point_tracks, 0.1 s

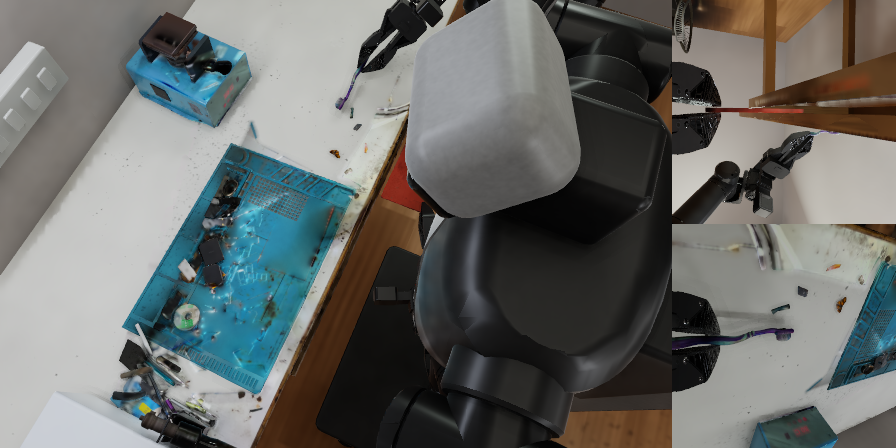R 62 -360 1125, -66 57 49, -75 -57 -34, 10. L 192 -35 1067, -7 -93 37, -1 -37 -93, 4. Camera 959, 0 -36 -93
0: (401.2, 26.1, 1.067)
1: (367.7, 70.7, 1.131)
2: (358.3, 61.8, 1.120)
10: (432.4, 260.6, 1.022)
11: (425.5, 205.5, 1.056)
12: (423.7, 210.0, 1.078)

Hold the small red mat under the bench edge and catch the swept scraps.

0: (401.2, 26.1, 1.067)
1: (366.2, 69.3, 1.129)
2: (359.9, 63.3, 1.122)
10: (432.8, 257.7, 1.025)
11: (425.8, 203.1, 1.060)
12: (424.3, 206.8, 1.078)
